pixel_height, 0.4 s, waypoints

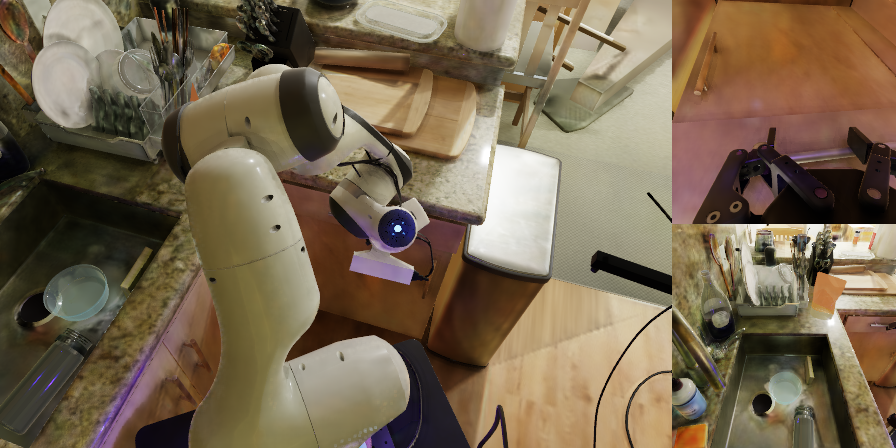R 116 954 699, 0 82 57, -97 -14 21, 82. Camera 1003, 1 80 61, 100 -1 0

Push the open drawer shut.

R383223049504500498501
